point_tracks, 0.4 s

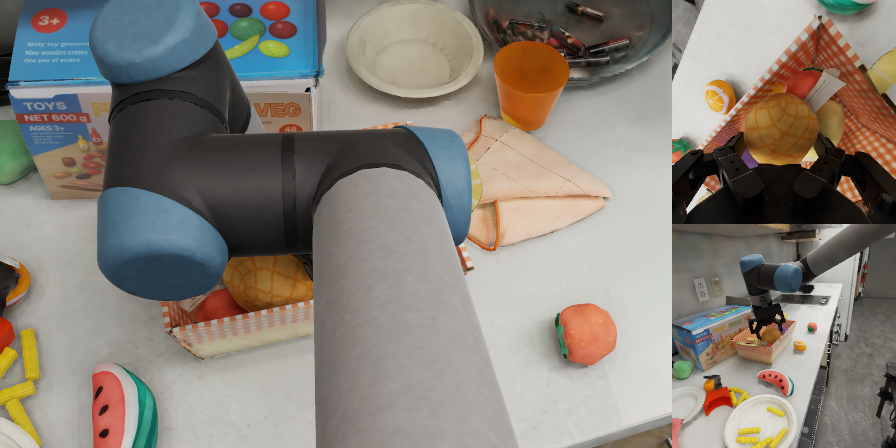R -51 26 812, 24 51 83, -83 -34 45, 83. Camera 775, 0 -57 -82
0: (235.2, 178.8, 0.713)
1: (326.7, 274.0, 0.790)
2: (234.3, 233.6, 0.835)

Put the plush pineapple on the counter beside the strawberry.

0: (234.9, 177.1, 0.711)
1: (301.8, 262.0, 0.799)
2: (256.7, 242.3, 0.821)
